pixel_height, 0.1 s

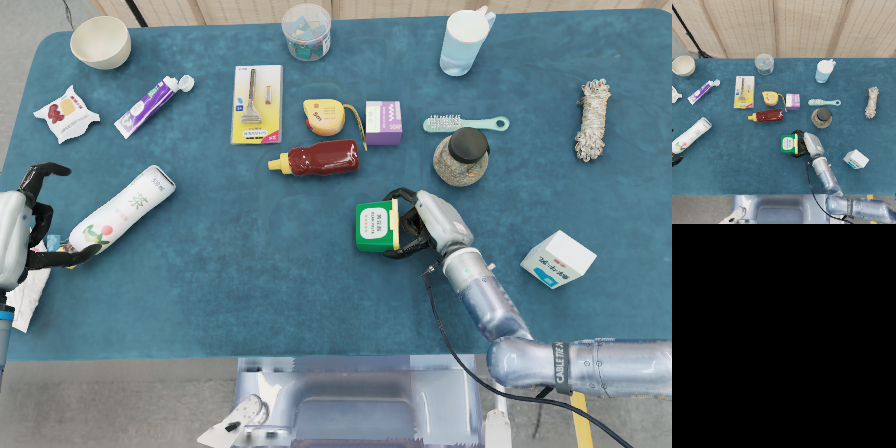R 64 681 230, -93 38 1, 1 0 100, 84, tips -32 80 125, -43 152 130, -41 81 83, -51 85 62, -65 76 51. L -353 488 192, 39 74 55, -25 -49 84, 90, tips -17 72 137, -10 152 144, 11 77 95, 23 85 78, 40 86 69. Camera 715, -3 94 33, 100 4 0

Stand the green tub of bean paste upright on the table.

R389228040501498499454t500500500i500500500 L076212227500500500505t500501500i500499500
